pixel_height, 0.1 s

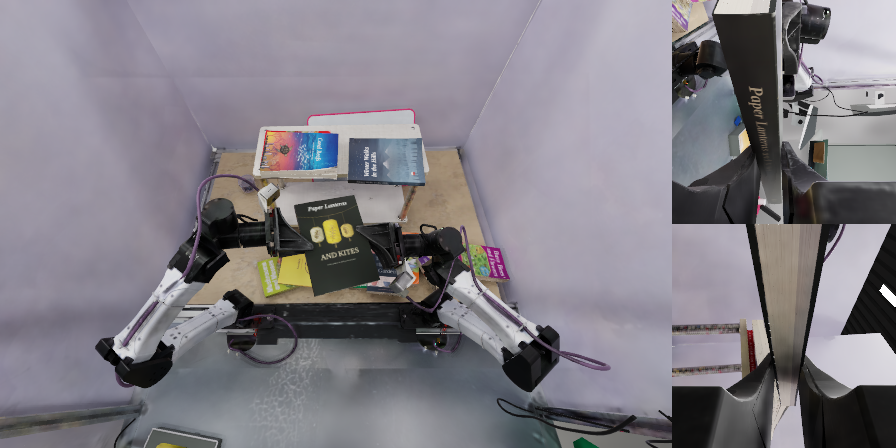R 54 586 304, -98 -17 -12, 18 -97 -14, 16. L -69 570 266, 98 15 16, 17 -97 -14, 16. Camera 952, -1 87 49, 100 1 0

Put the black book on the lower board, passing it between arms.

R360234366500500500484 L308245383500500500484
